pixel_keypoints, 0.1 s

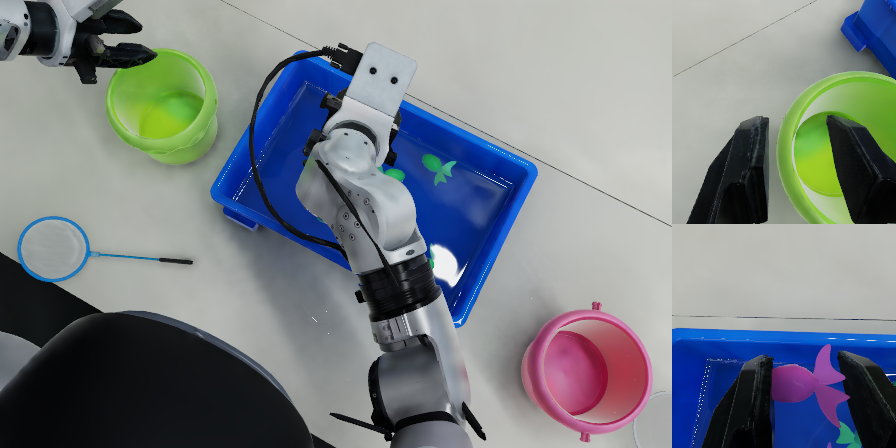R 38 -127 686, 22 -54 81, 91 40 2, 36. L -205 -192 686, 61 -14 78, 49 84 -22, 33. Camera 744, 0 -24 -97

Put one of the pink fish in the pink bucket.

R513395499514303499558332498 L193211500316258499293194501
